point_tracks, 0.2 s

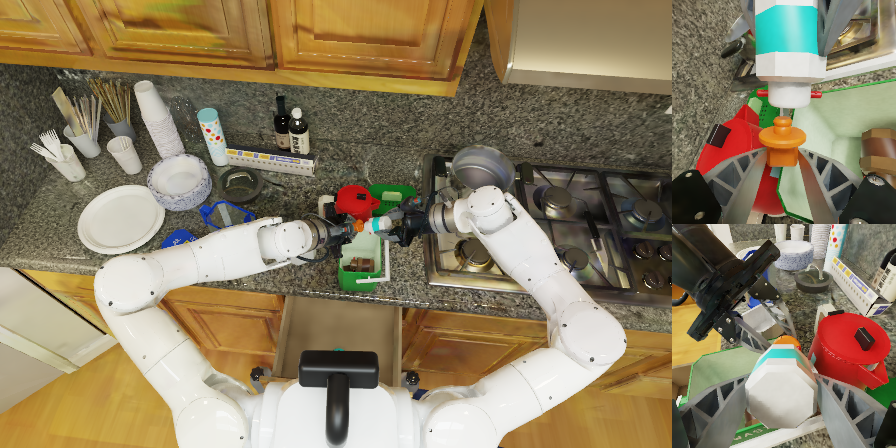R 119 4 1097, -78 10 62, 33 -78 54, 44. L 52 8 1146, 62 -11 77, 16 99 2, 23. Camera 1113, 1 -55 -83
0: (420.8, 220.7, 1.023)
1: (376.9, 234.8, 1.080)
2: (383.4, 216.2, 1.114)
10: (327.3, 232.5, 1.053)
11: (355.8, 234.5, 1.146)
12: (353.5, 219.3, 1.145)

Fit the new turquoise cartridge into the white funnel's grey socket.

0: (420.8, 220.7, 1.023)
1: (379.2, 228.3, 1.092)
2: (381.3, 222.4, 1.103)
10: (325.2, 233.3, 1.059)
11: (353.1, 231.4, 1.152)
12: (352.0, 224.4, 1.152)
